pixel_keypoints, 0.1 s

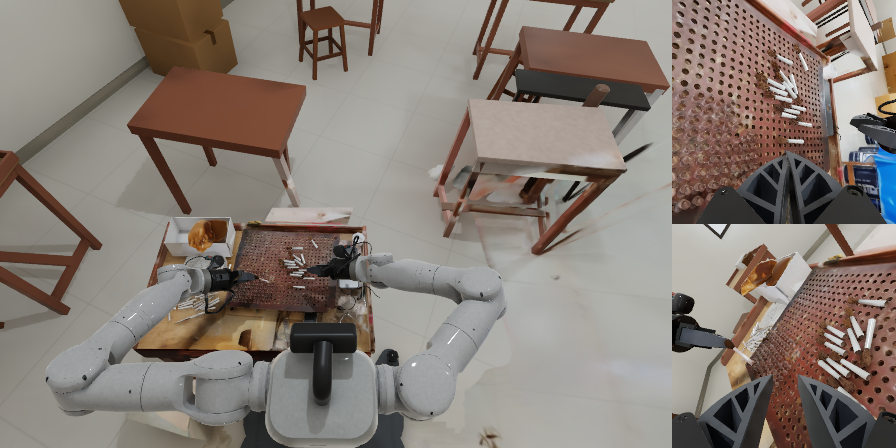R -85 159 1205, -90 4 43, 43 -5 90, 21. L -277 178 1179, 69 4 72, 68 -37 -63, 3. Camera 1255, 2 -56 -83

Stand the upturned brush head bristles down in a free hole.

R506575504470572493475570495 L389584514424576505423578500
